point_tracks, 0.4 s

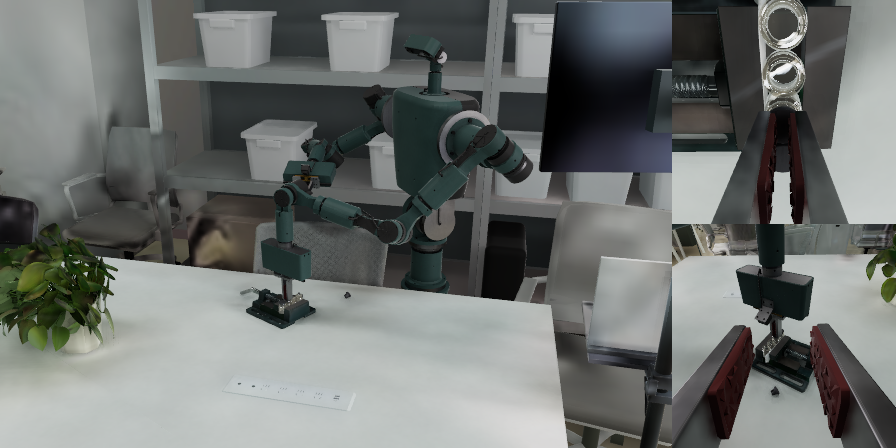R -103 -94 1967, -19 60 -78, -98 -7 19, 25. L -133 193 1793, 1 94 34, 76 22 -62, 5. Camera 870, 0 -94 -34
0: (310.5, 171.4, 2.061)
1: (309.2, 193.3, 1.963)
2: (294.5, 192.4, 1.972)
10: (285.7, 254.1, 1.751)
11: (290.6, 295.8, 1.785)
12: (284.2, 293.3, 1.800)

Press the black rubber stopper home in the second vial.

0: (310.5, 171.5, 2.061)
1: (309.2, 193.3, 1.963)
2: (294.5, 192.4, 1.972)
10: (285.7, 252.3, 1.751)
11: (290.4, 294.1, 1.784)
12: (284.4, 291.7, 1.799)
